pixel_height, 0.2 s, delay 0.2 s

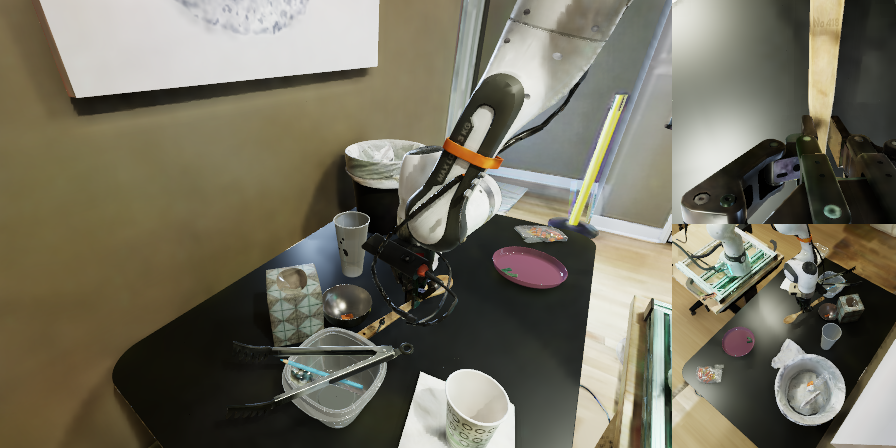R 158 502 572, 1 100 -1, -61 1 79, 16. Camera 567, -1 47 88, 100 3 0

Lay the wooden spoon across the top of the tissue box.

R413299069500501500484
